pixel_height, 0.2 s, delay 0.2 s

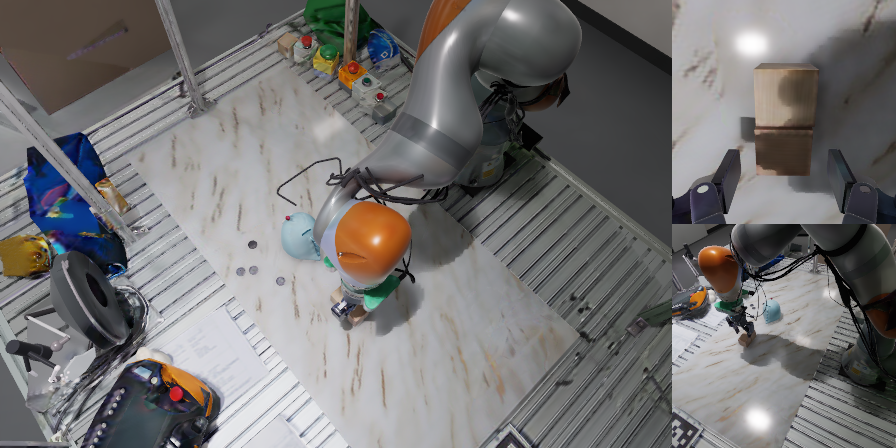R 69 1048 321, 0 100 0, 73 0 69, 67. Camera 1121, 2 89 45, 100 -2 0

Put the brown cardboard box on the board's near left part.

R357306071500502500501
